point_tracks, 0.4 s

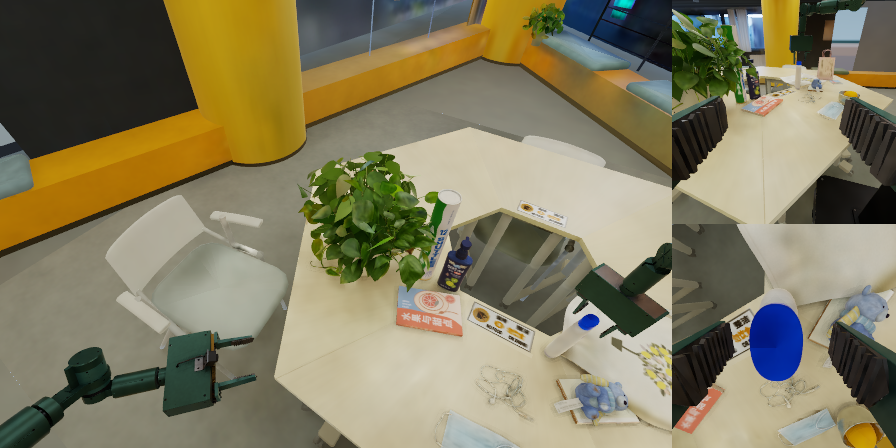R 682 259 853, 8 66 75, 44 65 -62, 68. L -197 302 719, 96 -12 25, 26 70 -66, 80. Base. Camera 1003, 0 -69 -73
0: (617.7, 299.3, 0.764)
1: (576.6, 307.8, 0.881)
2: (607.5, 335.5, 0.826)
10: (191.0, 370.7, 0.690)
11: (250.0, 381.2, 0.686)
12: (246.7, 337.4, 0.752)
base: (0.000, 0.000, 0.000)

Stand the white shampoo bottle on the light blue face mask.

0: (606.9, 307.8, 0.793)
1: (568.6, 315.2, 0.909)
2: (597.5, 342.0, 0.855)
10: (191.0, 370.7, 0.690)
11: (250.0, 381.0, 0.686)
12: (246.7, 337.5, 0.752)
